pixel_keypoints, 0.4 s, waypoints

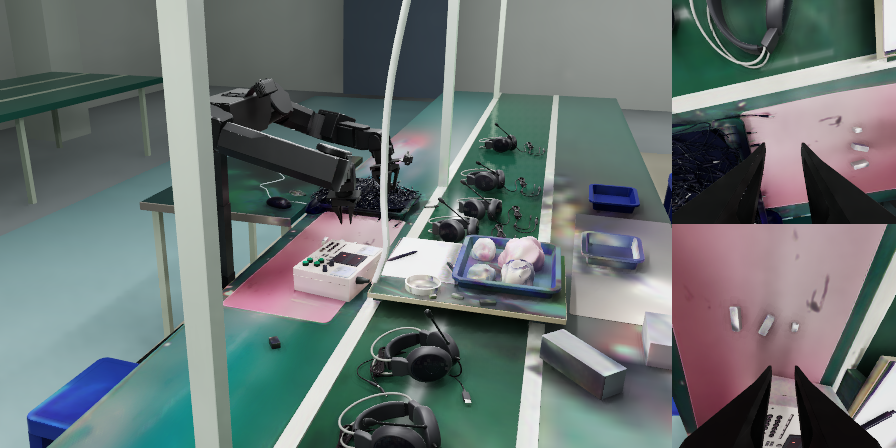R 32 -12 2096, 8 92 39, 98 -1 -17, 26. L 182 -122 2242, 23 95 21, -50 30 -81, 40. Camera 812, 0 -94 -34

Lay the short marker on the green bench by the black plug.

R546451454546510446564504447 L546395500550450502556444498
